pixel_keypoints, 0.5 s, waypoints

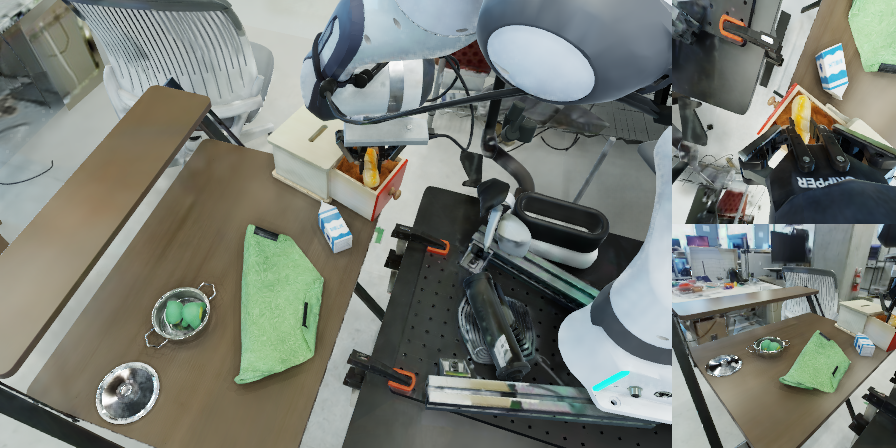R 66 -110 952, 0 61 79, -100 4 -4, 29. Camera 794, 0 -60 -80

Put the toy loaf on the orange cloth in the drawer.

R535345513536414513526414514
